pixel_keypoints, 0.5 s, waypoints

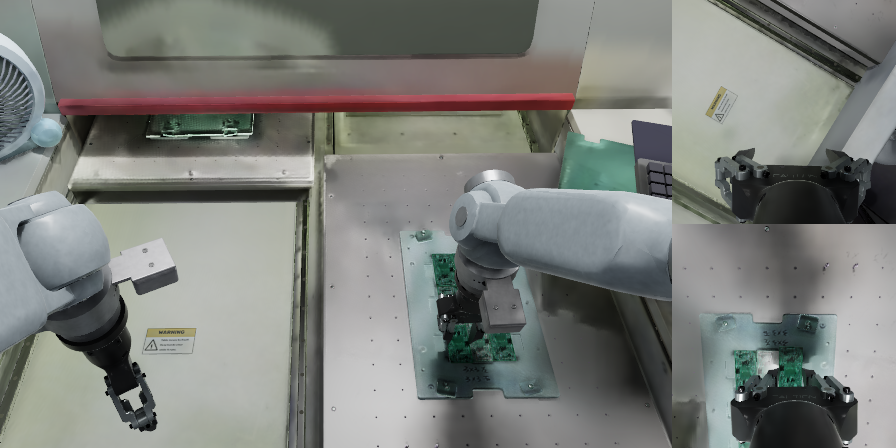R 186 174 860, 1 59 81, -100 2 0, 33. L -244 213 709, 0 65 76, 51 65 -56, 100. Camera 857, 0 -65 -76

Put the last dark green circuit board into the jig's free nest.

R636614505635669505608670505 L276685500323819498291696502
